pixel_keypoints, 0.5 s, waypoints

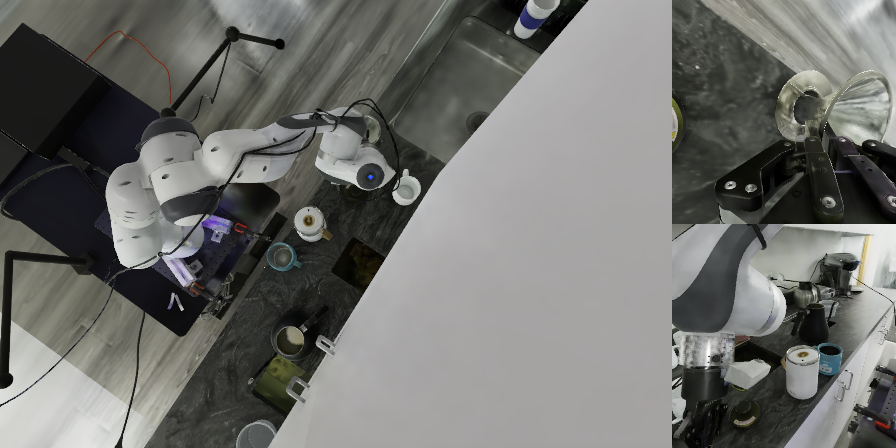R 85 -250 1312, 1 -40 92, 0 -92 -40, 9. Camera 1327, -1 -16 -99

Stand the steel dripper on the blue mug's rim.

R530395465528385467528376470
